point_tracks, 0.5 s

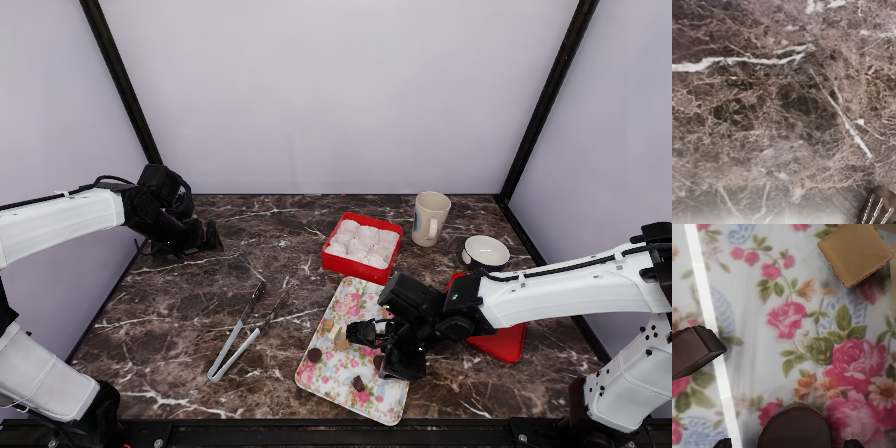R 98 274 639, -39 65 65, 18 -64 75, 50. L -313 67 741, 18 43 88, 96 -28 -6, 95. Camera 658, 0 -76 -65
0: (419.4, 336.6, 0.561)
1: (384.3, 379.7, 0.613)
2: (386.6, 345.7, 0.665)
10: (166.1, 231.5, 0.635)
11: (223.4, 246.1, 0.737)
12: (176.8, 259.8, 0.744)

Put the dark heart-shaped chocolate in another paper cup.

0: (416.1, 337.7, 0.570)
1: (381.4, 379.4, 0.623)
2: (384.9, 346.0, 0.675)
10: (166.0, 231.4, 0.635)
11: (223.4, 246.0, 0.737)
12: (176.8, 259.7, 0.744)
